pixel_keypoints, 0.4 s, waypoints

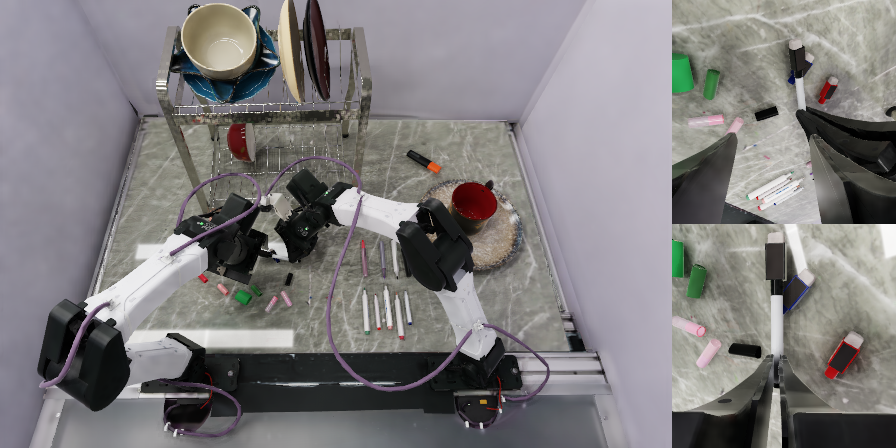R -110 76 1014, -64 49 59, 26 -58 77, 8. L -179 81 933, -2 17 99, 35 -92 16, 61. Camera 956, 2 -50 -87

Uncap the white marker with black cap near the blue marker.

R491508467454549459456542455 L410537507429522506419574506
